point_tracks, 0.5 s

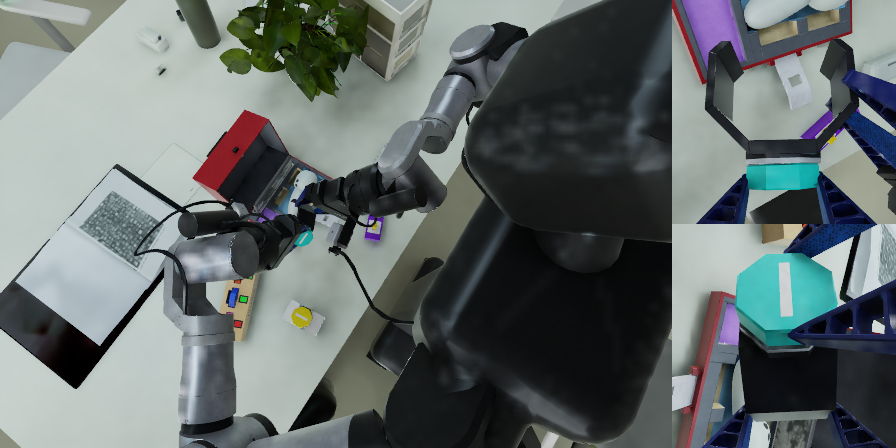R -67 -35 805, -68 23 69, -72 -32 -61, 48. L -80 28 771, 33 -11 94, 57 -77 -29, 44. Camera 918, 0 -27 -96
0: (343.7, 193.3, 0.722)
1: (317.8, 213.6, 0.826)
2: (294.6, 203.2, 0.785)
10: (271.4, 246.6, 0.658)
11: (307.1, 225.5, 0.761)
12: (291.2, 248.0, 0.780)

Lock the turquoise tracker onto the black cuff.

0: (342.8, 193.0, 0.720)
1: (309.9, 209.8, 0.811)
2: (301.5, 206.2, 0.796)
10: (271.2, 246.2, 0.657)
11: (308.8, 222.4, 0.758)
12: (288.2, 250.3, 0.782)
